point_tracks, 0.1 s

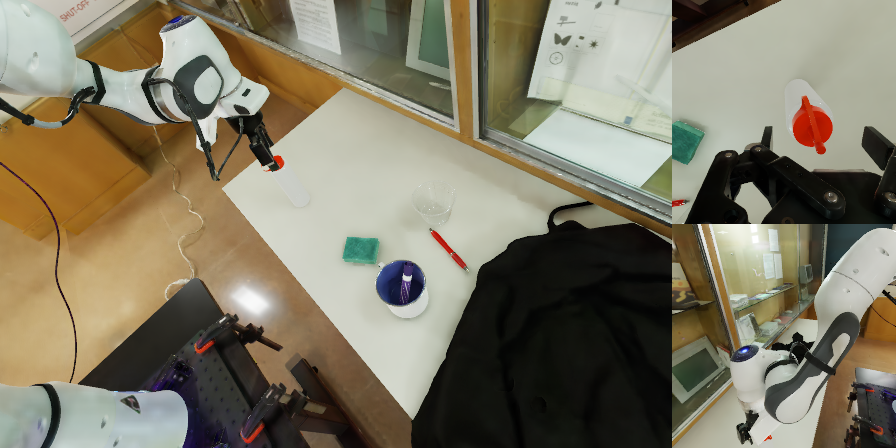R -157 -165 853, 33 53 78, -26 -75 61, 88. Camera 703, -33 -53 -78
0: (247.7, 121.3, 0.759)
1: (276.6, 172.0, 0.820)
2: (270.3, 144.9, 0.886)

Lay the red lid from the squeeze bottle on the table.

0: (249.2, 125.3, 0.765)
1: (277.8, 175.3, 0.826)
2: (271.4, 148.2, 0.892)
